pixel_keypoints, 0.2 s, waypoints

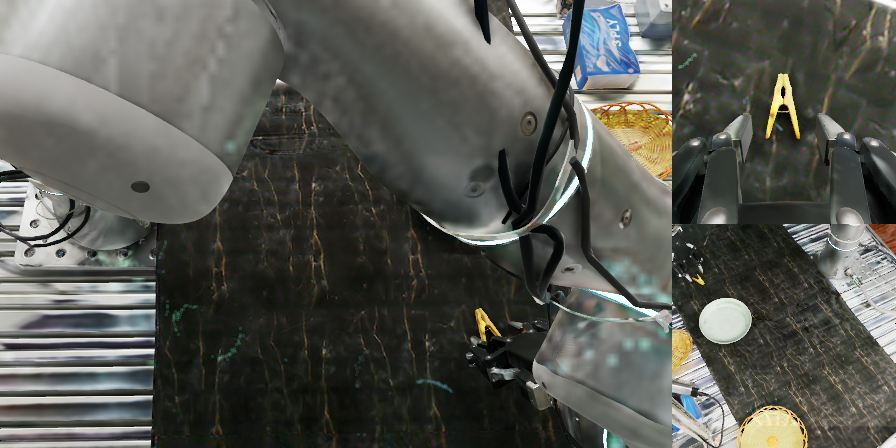R 222 157 820, -18 -7 98, 93 -33 14, 49. Camera 842, 2 -35 -94

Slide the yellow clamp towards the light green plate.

R701708506637680505678656504
